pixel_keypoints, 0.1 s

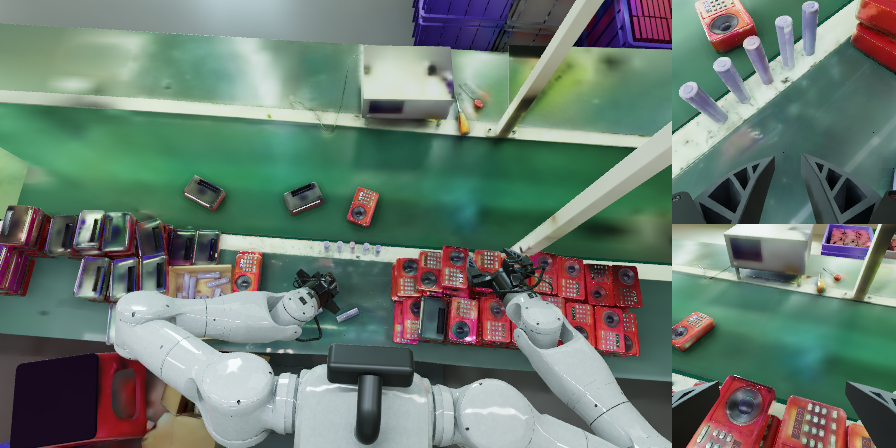R 384 85 1180, -16 -56 81, 98 -19 6, 89. L -14 163 1318, 37 -19 91, 70 70 -13, 29. Camera 1366, 0 -33 -94

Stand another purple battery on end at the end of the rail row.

L497607478512612485500588487
